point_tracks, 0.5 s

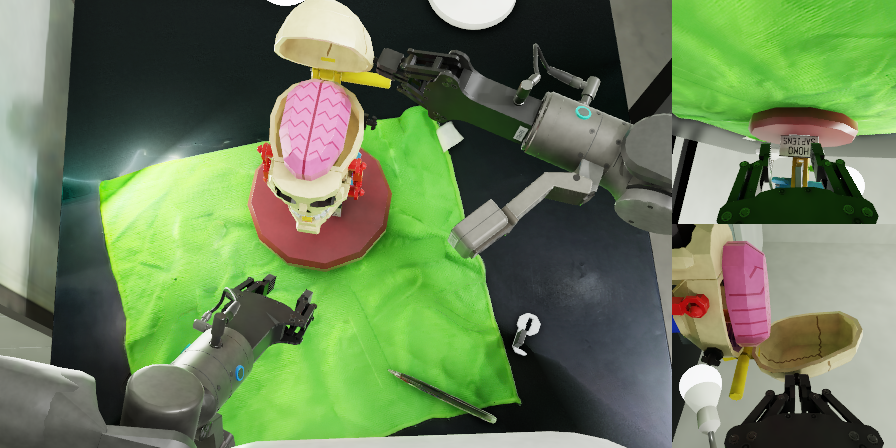R 45 -143 691, -91 -41 12, -1 -26 -96, 5. L -54 75 840, 34 -33 88, -91 -35 21, 37. Camera 891, 0 -31 -95
0: (512.8, 116.1, 0.677)
1: (386.3, 69.6, 0.703)
2: (387.8, 56.9, 0.679)
10: (236.4, 344.8, 0.734)
11: (262.5, 283.2, 0.846)
12: (310.2, 303.0, 0.834)

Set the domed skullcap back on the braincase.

0: (507.0, 143.1, 0.691)
1: (384.2, 88.7, 0.704)
2: (384.1, 87.0, 0.684)
10: (236.6, 345.0, 0.734)
11: (263.1, 283.6, 0.846)
12: (309.6, 302.8, 0.834)
